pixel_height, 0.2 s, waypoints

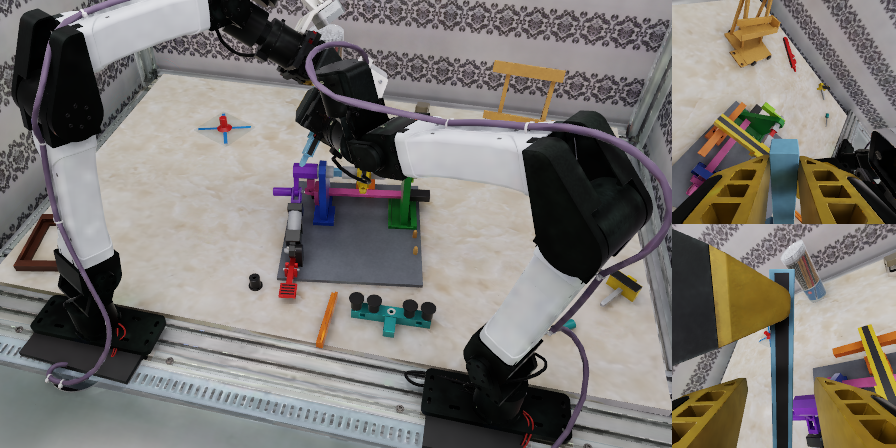R -16 511 762, -24 37 90, 82 57 -2, 47. L 2 475 805, 82 57 -2, 37 -55 -75, 18. Camera 755, 0 70 71, 100 1 0

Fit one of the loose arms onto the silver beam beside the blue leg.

R328115244500500500458 L339081280500500500482
